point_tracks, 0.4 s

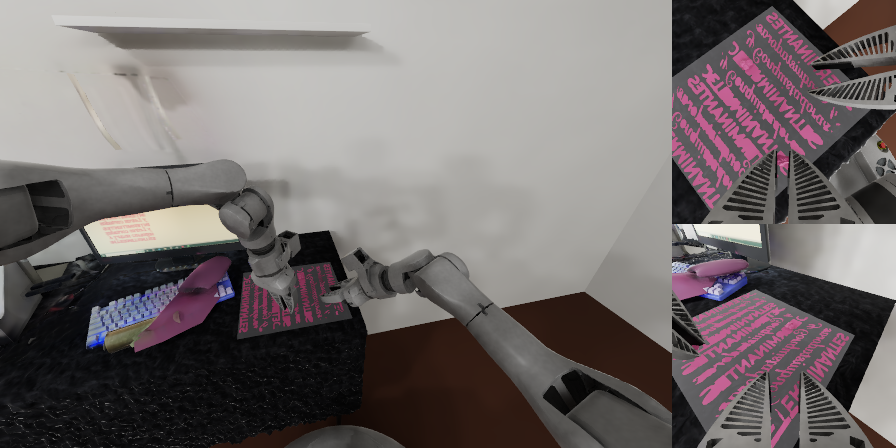R -21 207 812, -61 32 72, 60 -40 69, 39. L -128 222 731, 11 74 66, 89 23 -40, 15. Base. Camera 608, 0 -86 -51
0: (355.5, 287.1, 0.725)
1: (322.7, 299.0, 0.792)
2: (335.0, 287.6, 0.833)
10: (277.3, 279.4, 0.652)
11: (293.7, 308.7, 0.724)
12: (283.2, 304.1, 0.738)
base: (0.000, 0.000, 0.000)

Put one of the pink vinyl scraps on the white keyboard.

0: (355.9, 287.5, 0.726)
1: (323.1, 299.7, 0.792)
2: (335.5, 288.1, 0.833)
10: (276.7, 277.1, 0.649)
11: (293.0, 306.6, 0.721)
12: (283.1, 302.3, 0.734)
base: (0.000, 0.000, 0.001)
